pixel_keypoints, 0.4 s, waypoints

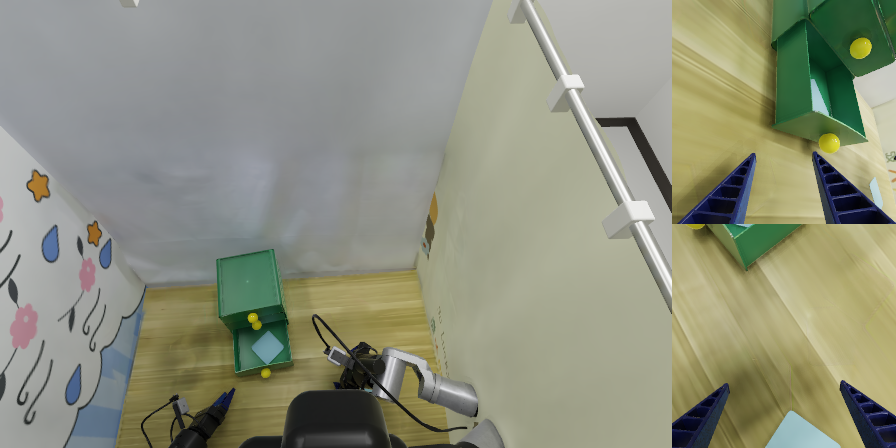R 20 441 1226, -46 24 86, 44 -77 45, 97. L -330 515 1220, 33 -51 79, 65 -49 -58, 51. Camera 1368, 0 -49 -87

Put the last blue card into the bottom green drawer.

R539716511518758498518693506 L370805500399746498386756502
